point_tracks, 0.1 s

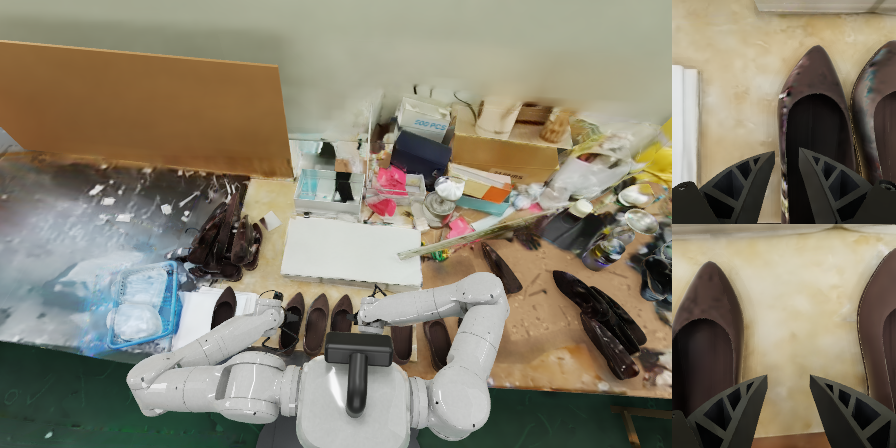R 110 361 1253, 2 34 94, 99 15 -8, 34. L -198 337 1269, 2 25 97, 99 9 -4, 29. Camera 1347, 1 -53 -84
0: (368.8, 321.7, 1.140)
1: (359.2, 323.1, 1.255)
2: (374.0, 325.6, 1.251)
10: (275.5, 316.4, 1.153)
11: (288.3, 317.0, 1.268)
12: (275.1, 315.6, 1.271)

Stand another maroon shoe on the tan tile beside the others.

0: (371.7, 322.2, 1.139)
1: (361.9, 323.5, 1.254)
2: (376.7, 326.0, 1.250)
10: (275.3, 316.3, 1.151)
11: (289.2, 316.8, 1.266)
12: (273.8, 315.1, 1.269)
